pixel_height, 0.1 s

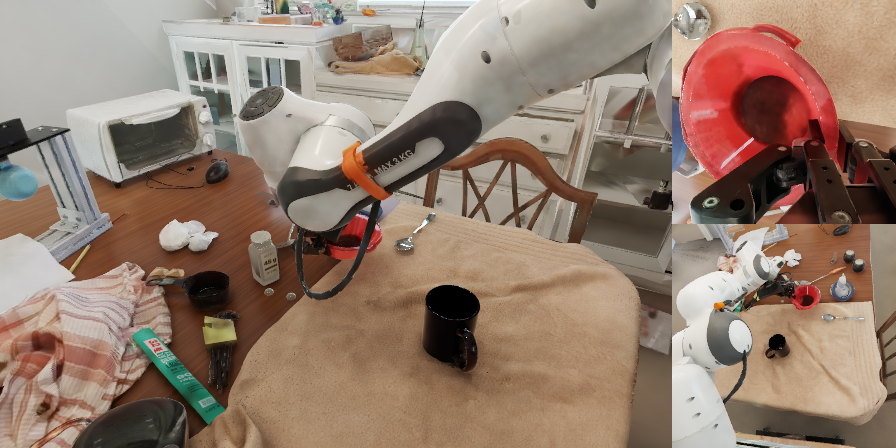R -24 450 660, 22 90 36, -51 43 -75, 15. Camera 537, -1 52 86, 100 2 0

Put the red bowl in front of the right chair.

R369234107497516500485
